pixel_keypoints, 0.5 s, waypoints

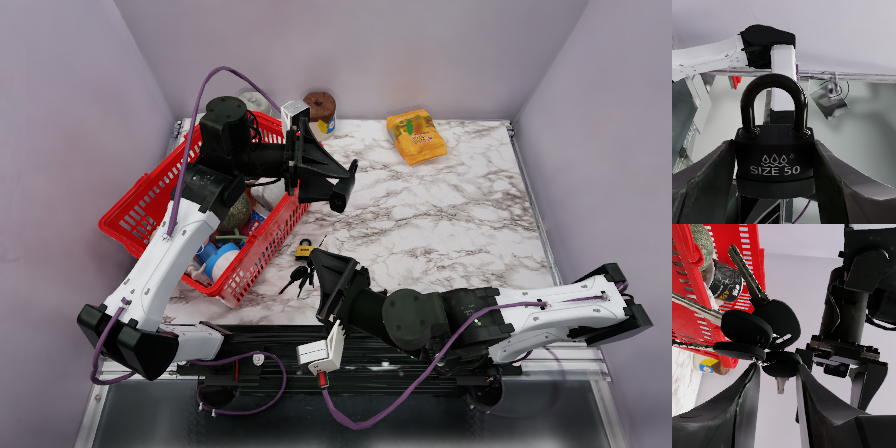R -30 62 572, -86 -32 39, -16 -55 -82, 25. L 6 -71 595, 100 3 7, 8 -49 -87, 53. Camera 932, 1 -49 -87

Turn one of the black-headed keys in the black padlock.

R562586454485539412485530444 L430430500505426531503444471
